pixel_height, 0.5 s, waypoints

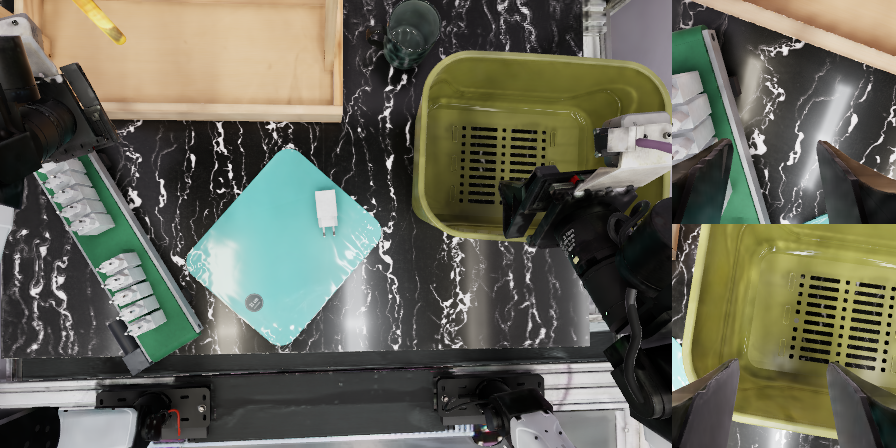R 253 459 55, -8 62 78, 99 0 10, 57. L -335 570 142, -22 86 46, 94 7 33, 55. Camera 741, 4 100 1, 100 -4 0

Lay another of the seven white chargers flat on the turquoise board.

R533184281500500500499 L030134175481488486501
